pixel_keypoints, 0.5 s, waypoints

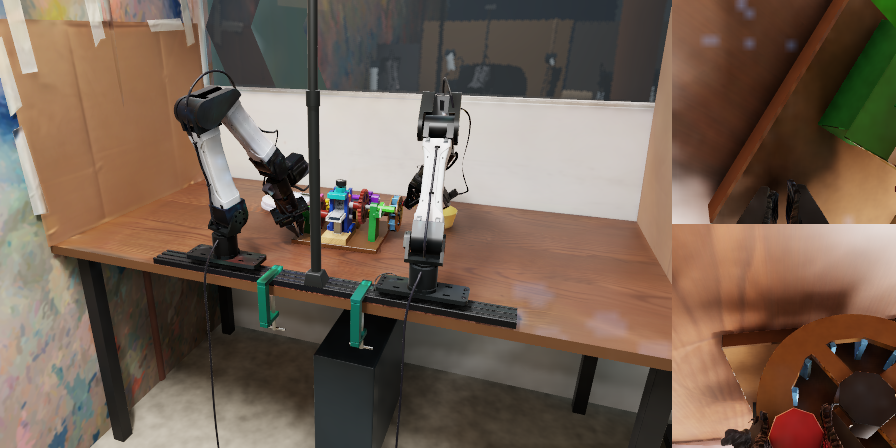R 219 -62 1482, -49 76 42, -32 29 -90, 18. L -108 24 1442, 27 75 60, 90 -41 11, 9. Camera 575, 0 -93 -36

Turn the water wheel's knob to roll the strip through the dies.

R591426455567479438567479448 L447469500464516499458520499
